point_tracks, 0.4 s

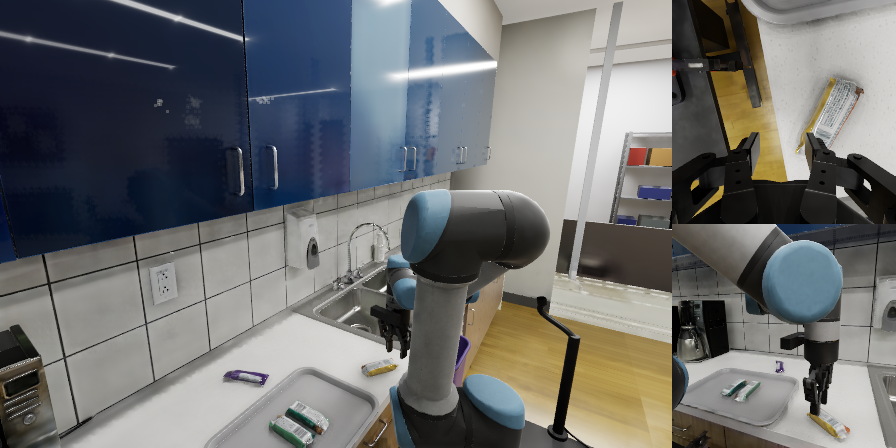R 189 394 1050, 0 98 22, -71 -15 69, 41. Camera 727, 0 -97 -23
0: (397.8, 314.6, 1.024)
1: (404.6, 353.9, 1.029)
2: (388.4, 345.9, 1.071)

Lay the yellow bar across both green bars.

0: (392.3, 311.1, 1.042)
1: (402.9, 353.8, 1.028)
2: (379.7, 338.1, 1.111)
